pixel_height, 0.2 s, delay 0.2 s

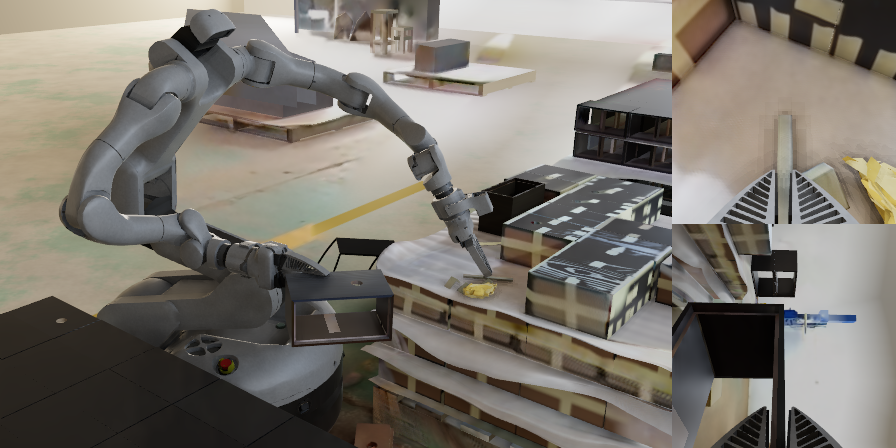R -30 706 1589, 88 1 -48, 1 -100 0, 14. L 400 829 1912, 49 87 -10, -20 0 -98, 9. Camera 861, 0 34 94, 100 0 0

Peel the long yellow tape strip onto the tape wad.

R307288150501521499486 L487271031500500500521
